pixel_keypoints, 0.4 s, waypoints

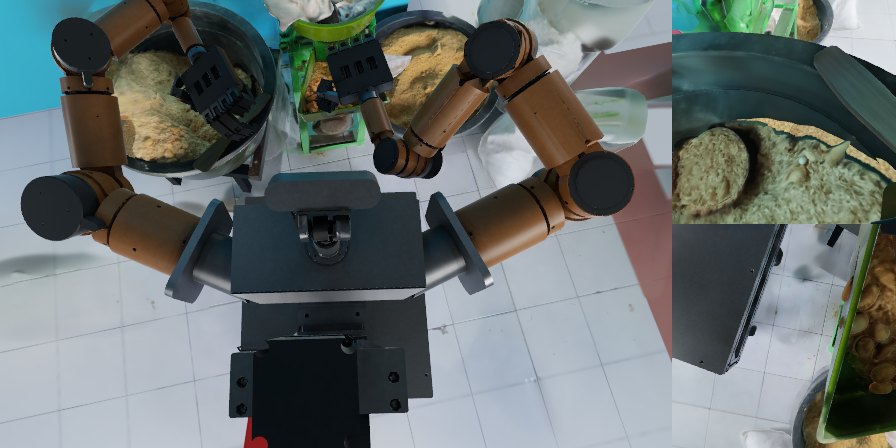R 7 -348 1044, -10 24 96, -35 90 -27, 32, tips -96 -78 145, -92 -109 148, -67 -125 145, -37 -90 43, -19 -109 35. L -274 -276 1105, 24 18 95, 86 42 -30, 59, tips -94 72 151, -109 132 153, -85 151 152, -37 91 42, -18 109 35. Camera 1591, -1 -25 -97

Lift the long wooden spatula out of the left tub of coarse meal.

R509255500505289499500309501t500500501i500500500m500500500r500500500 L377320505411357505390344503t500499501i499501500m500500500r500500500l500500499
